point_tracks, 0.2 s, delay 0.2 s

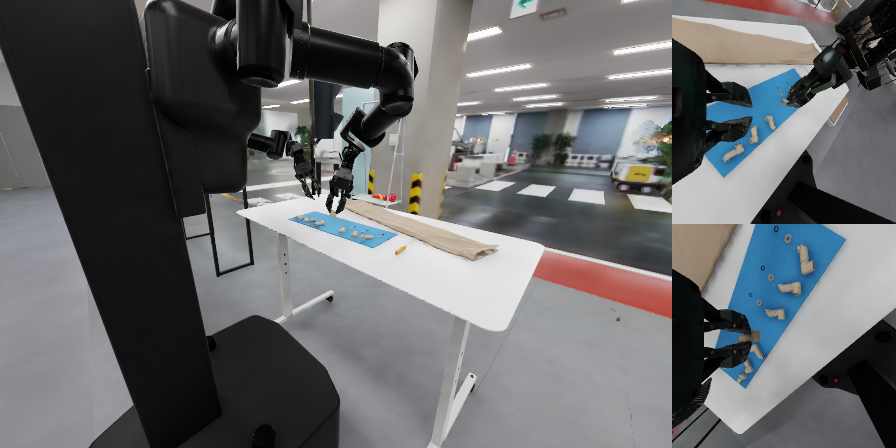R -12 -50 1003, -26 81 53, -96 -28 -4, 15. L -89 -121 1101, 40 89 -21, -92 39 -10, 19. Camera 361, 0 -94 -33
0: (341.2, 185.2, 0.940)
1: (337.3, 212.9, 1.004)
2: (329.0, 210.4, 1.003)
10: (305.7, 173.9, 1.126)
11: (311.8, 198.5, 1.099)
12: (319.9, 195.1, 1.103)

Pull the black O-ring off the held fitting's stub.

0: (363.4, 196.1, 0.909)
1: (345.2, 211.4, 0.997)
2: (341.3, 208.8, 0.989)
10: (322.9, 171.4, 1.056)
11: (329.9, 197.5, 1.028)
12: (338.5, 193.9, 1.032)
